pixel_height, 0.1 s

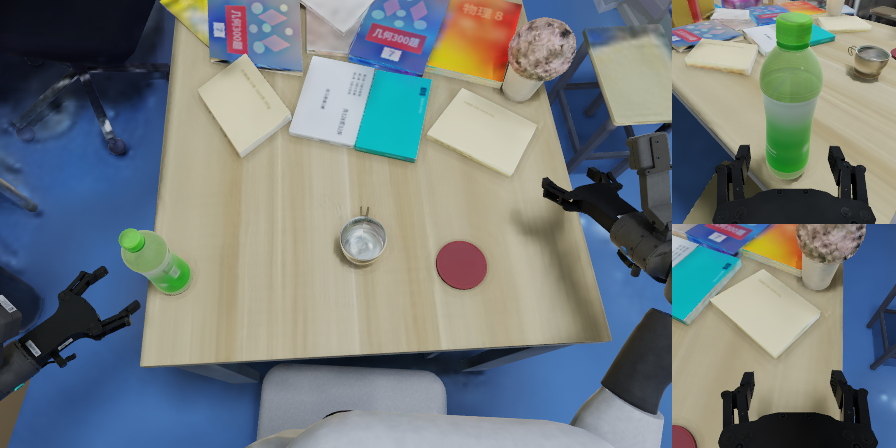R 384 688 356, -18 55 81, 97 -2 23, 72. L -338 711 176, 65 26 72, 74 1 -67, 72. Camera 831, 0 93 37, 100 0 0

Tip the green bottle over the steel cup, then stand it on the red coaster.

L125284118500500500500
